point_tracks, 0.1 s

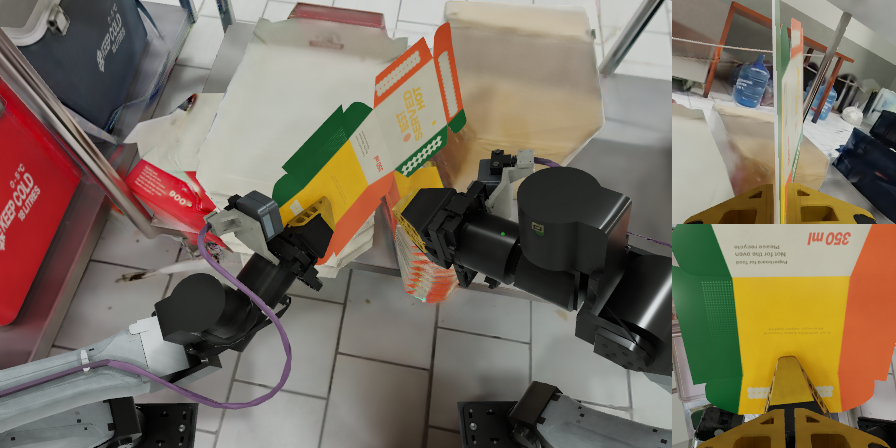R 75 -15 515, -71 -34 62, 35 60 72, 0. L -21 -23 568, 56 -80 21, 72 35 -61, 2. Camera 875, 0 -43 -90
0: (507.7, 251.6, 0.440)
1: (402.8, 204.7, 0.508)
2: (407.3, 216.1, 0.522)
10: (259.3, 287.3, 0.543)
11: (325.2, 207.6, 0.561)
12: (312.8, 201.9, 0.574)

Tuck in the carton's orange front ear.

0: (483.2, 258.1, 0.457)
1: (383.9, 221.7, 0.530)
2: (390.3, 232.1, 0.544)
10: (259.3, 287.3, 0.543)
11: (324.8, 207.4, 0.562)
12: (313.2, 202.1, 0.574)
